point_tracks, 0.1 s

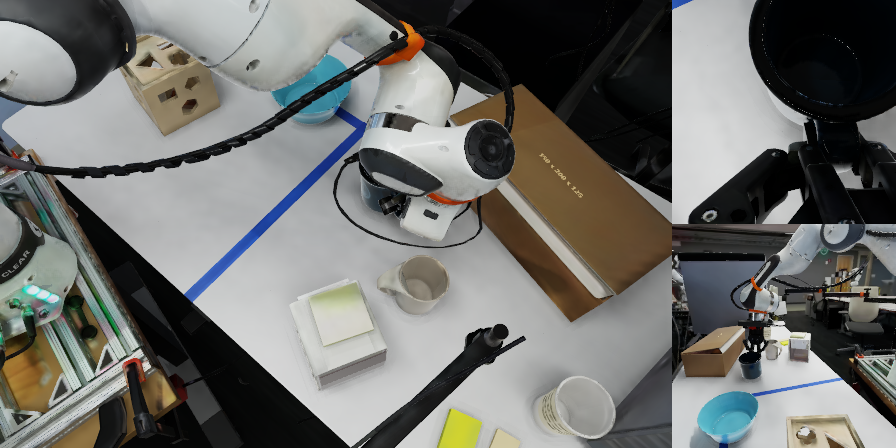R 122 -42 883, -16 12 98, 90 -39 19, 25. Camera 842, 0 -46 -89
0: (424.7, 188.1, 0.765)
1: (392.0, 205.5, 0.879)
2: (413.3, 196.3, 0.887)

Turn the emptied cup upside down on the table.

0: (408.6, 145.2, 0.741)
1: (392.6, 186.3, 0.847)
2: (403.0, 182.8, 0.851)
